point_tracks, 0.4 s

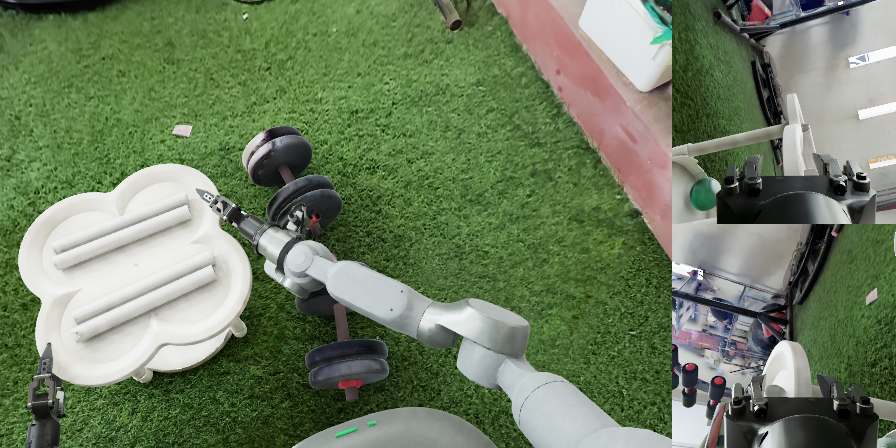R -278 -58 1067, -77 -47 42, 29 33 90, 58. L -528 244 921, -21 -81 55, 19 -58 -79, 57. Camera 1245, 0 -45 -90
0: (245.7, 223.3, 1.016)
1: (197.4, 189.9, 1.032)
2: (216.3, 203.6, 1.102)
10: (45.4, 421.3, 0.855)
11: (47.2, 347.1, 0.891)
12: (57.8, 362.5, 0.951)

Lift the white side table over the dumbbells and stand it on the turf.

0: (271.6, 240.2, 0.979)
1: (221.0, 205.4, 0.995)
2: (239.0, 218.5, 1.065)
10: (38.5, 468.2, 0.808)
11: (40.5, 387.8, 0.843)
12: (52.5, 401.6, 0.905)
